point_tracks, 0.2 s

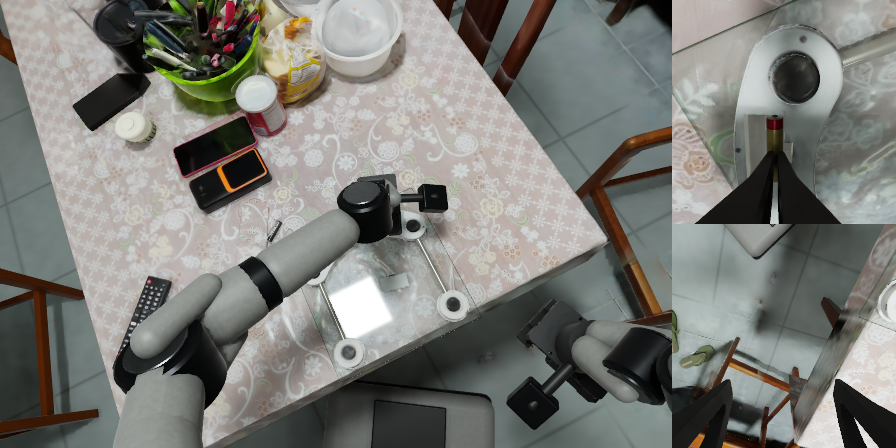R 300 176 623, 11 31 94, -69 -66 30, 66. L 87 -6 815, 22 29 93, 3 95 -30, 3. Camera 809, -11 -31 -95
0: (590.5, 347.0, 0.510)
1: (580.3, 375.1, 0.611)
2: (528.3, 329.1, 0.636)
10: (375.3, 198.0, 0.703)
11: (384.8, 226.8, 0.811)
12: (384.0, 214.7, 0.818)

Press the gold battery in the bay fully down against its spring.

0: (590.5, 347.0, 0.510)
1: (580.4, 375.2, 0.611)
2: (528.2, 328.9, 0.636)
10: (377.2, 200.6, 0.707)
11: (386.0, 229.7, 0.816)
12: (385.2, 217.0, 0.823)
